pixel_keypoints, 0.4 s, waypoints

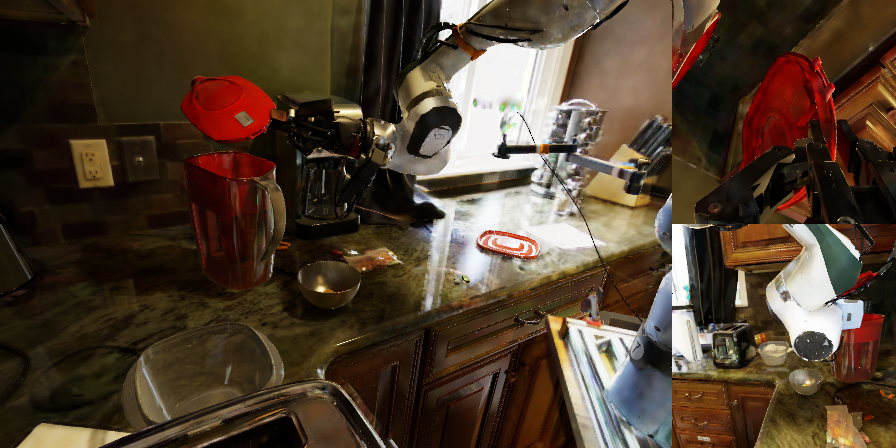R -103 -182 638, -92 -14 -37, 39 -43 -81, 13. Camera 413, 4 -93 -37

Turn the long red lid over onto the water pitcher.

R508388526447364515451351541
